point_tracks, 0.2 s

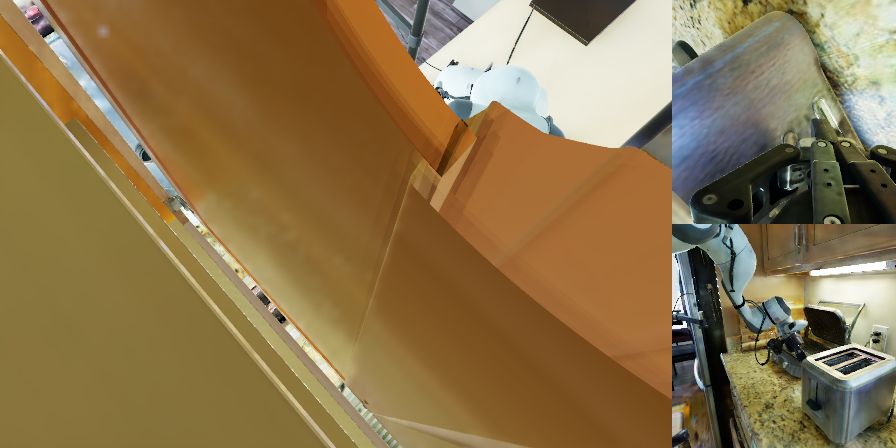R 7 250 1124, -55 -23 80, 3 96 29, 1. Camera 1484, 0 -35 -93
0: (369.0, 349.8, 1.028)
1: (338.7, 323.8, 1.121)
2: (339.0, 331.5, 1.127)

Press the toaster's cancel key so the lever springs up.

0: (364.3, 344.7, 1.031)
1: (334.6, 319.4, 1.125)
2: (334.8, 326.9, 1.131)
